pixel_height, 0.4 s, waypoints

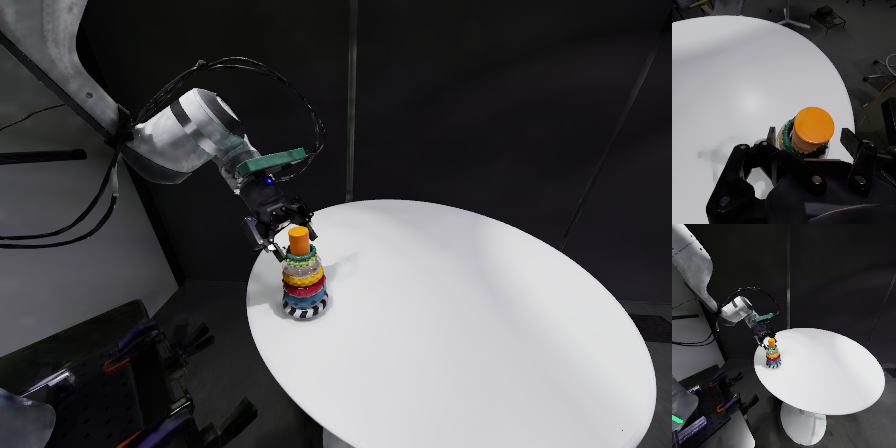R -76 279 403, 57 71 -42, -59 0 -81, 88. Camera 428, -1 48 88, 100 2 0

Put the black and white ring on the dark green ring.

R291241159500500500501
